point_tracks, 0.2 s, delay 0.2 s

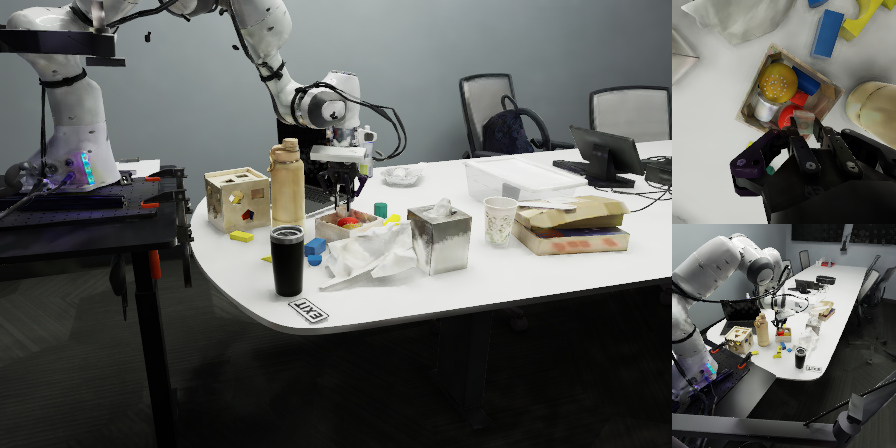R 18 -48 1463, 0 94 35, -97 -9 24, 29. Camera 559, 0 -94 -35
0: (342.9, 162.3, 1.421)
1: (351.6, 206.8, 1.457)
2: (333.9, 205.4, 1.469)

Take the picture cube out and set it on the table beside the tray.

0: (356.0, 138.1, 1.458)
1: (358.7, 182.0, 1.496)
2: (352.0, 181.1, 1.504)
